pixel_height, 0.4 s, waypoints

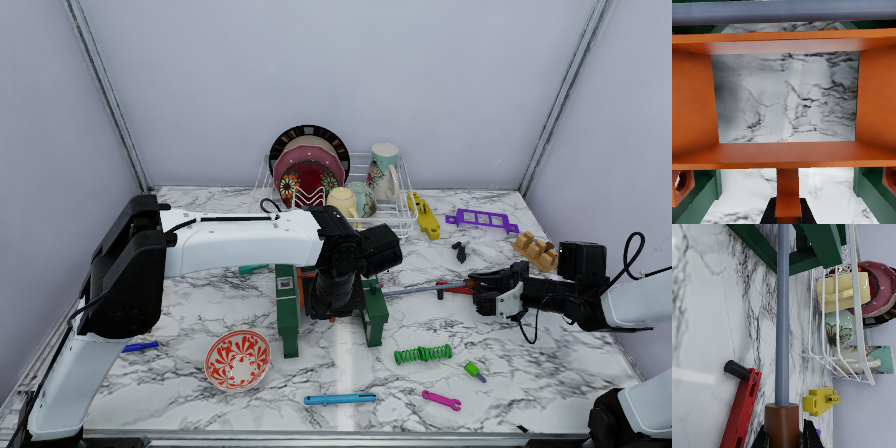R 293 563 489, -73 40 55, -9 -86 50, 18. L 0 568 422, -4 96 28, 99 0 15, 12. Camera 652, 1 64 77, 100 -2 0

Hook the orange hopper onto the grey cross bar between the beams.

R470284088500501500482 L332311084500500500488
